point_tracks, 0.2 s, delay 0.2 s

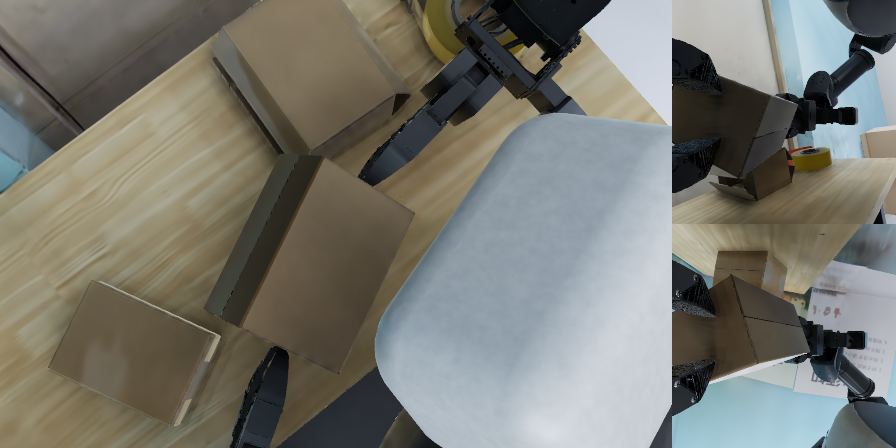R 32 -43 889, -70 70 -17, 16 -7 -98, 42. L -57 129 859, 32 -94 13, -17 8 98, 44. Camera 1048, 0 -16 -99
0: (448.7, 99.4, 0.909)
1: (361.7, 184.2, 0.920)
2: (374.1, 176.8, 0.858)
10: (235.9, 479.4, 0.844)
11: (273.9, 355.8, 0.891)
12: (280.9, 360.4, 0.828)

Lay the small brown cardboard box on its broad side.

0: (450.8, 125.1, 0.909)
1: (352.8, 195.5, 0.926)
2: (355.3, 183.0, 0.865)
10: (244.1, 472.4, 0.852)
11: (270.6, 348.3, 0.900)
12: (266.3, 347.7, 0.839)
